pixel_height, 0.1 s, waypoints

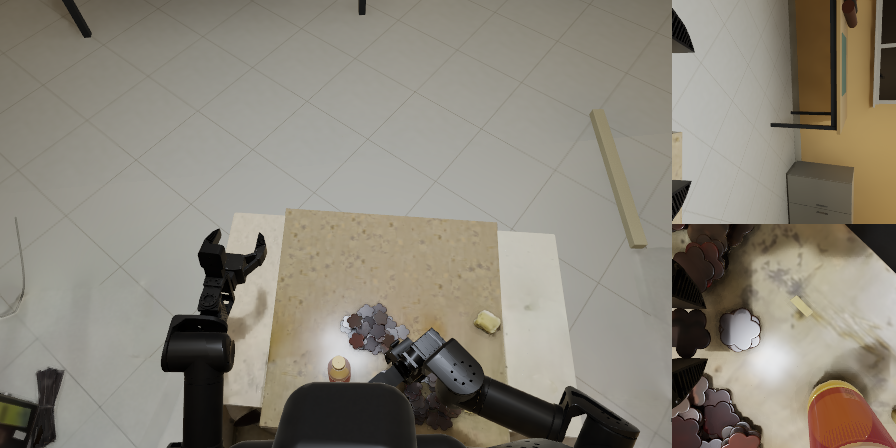R 128 1200 257, -10 99 7, -61 -12 78, 40. L -250 1002 543, 12 25 96, 99 -1 -12, 94. Camera 1244, -2 87 49, 100 2 0

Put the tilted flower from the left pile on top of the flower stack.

R389375038494489490488
